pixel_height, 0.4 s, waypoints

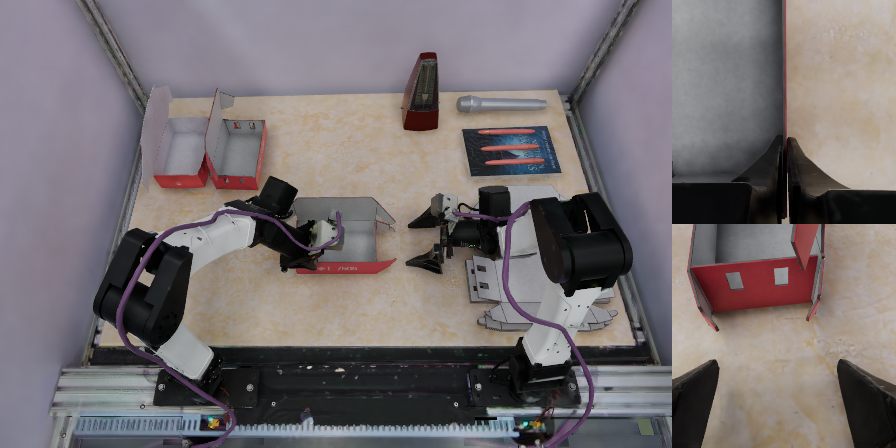R 136 931 468, -97 23 12, 13 2 99, 88. L -80 918 413, 65 76 -3, -2 -3 -100, 2. Camera 969, -3 87 49, 100 4 0

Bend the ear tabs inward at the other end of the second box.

R410242042502496503501 L314264051500500500498
